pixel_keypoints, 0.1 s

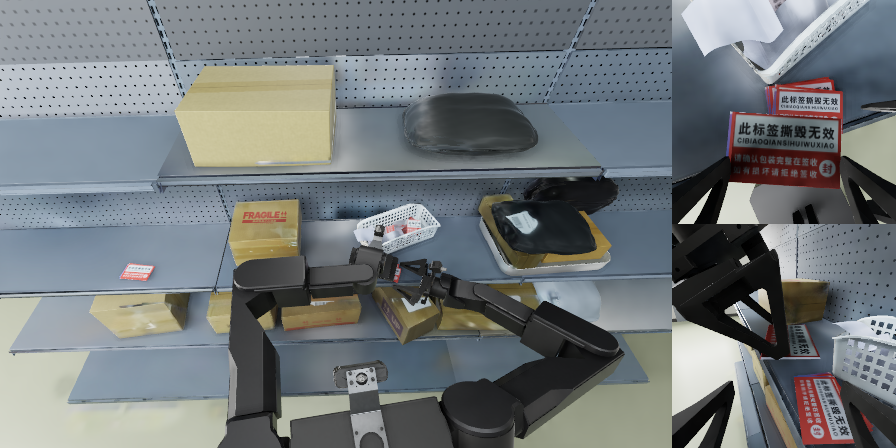R 190 153 1021, -93 -26 26, 37 -69 62, 83. L 112 126 1017, 16 24 96, 96 20 -21, 84. Base. Camera 925, -2 -68 -73

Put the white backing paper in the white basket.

R598595508553599505563555510 L535556500554570501522559499 B500500500
